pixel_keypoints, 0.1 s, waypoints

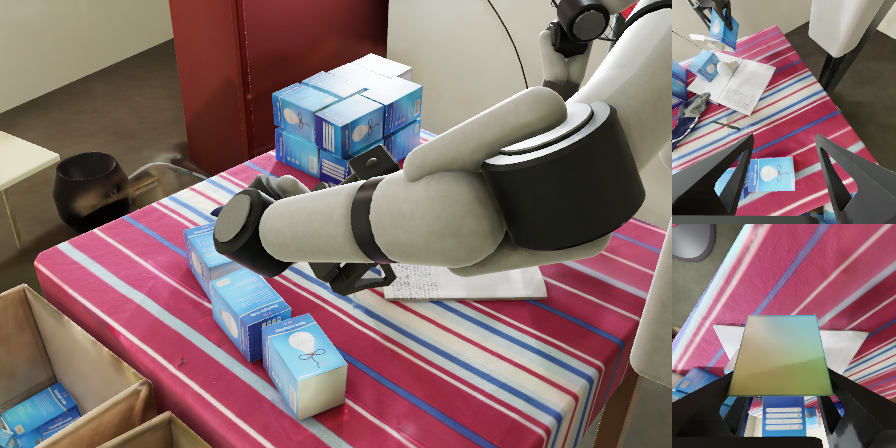R 340 -115 1273, -12 84 53, 9 54 -84, 66. L 40 37 880, 64 35 69, 40 61 -68, 74. Camera 755, 0 -83 -56

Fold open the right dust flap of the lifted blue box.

R724294496698379494713413496 L468488505554582506521508502
